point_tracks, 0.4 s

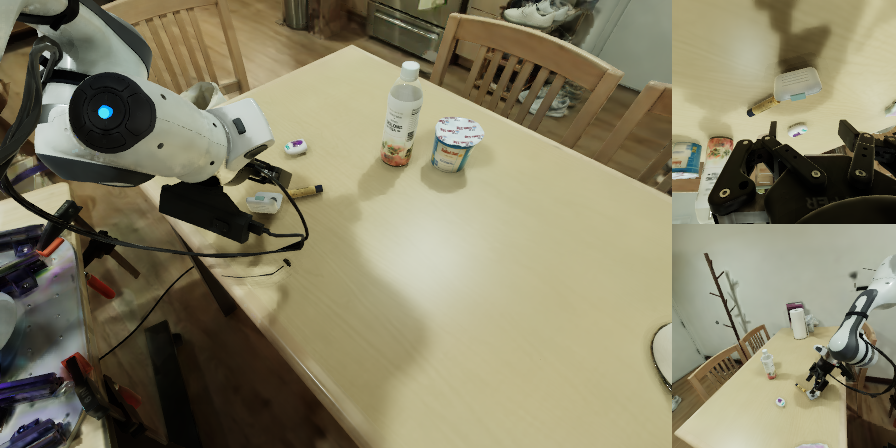R -134 -90 638, 17 2 99, -94 -30 17, 79. Camera 516, 0 -63 -78
0: (230.4, 161.2, 0.520)
1: (286.5, 181.8, 0.630)
2: (236.9, 166.4, 0.647)

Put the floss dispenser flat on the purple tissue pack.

0: (244.3, 116.4, 0.553)
1: (295.0, 165.5, 0.645)
2: (256.5, 144.0, 0.682)
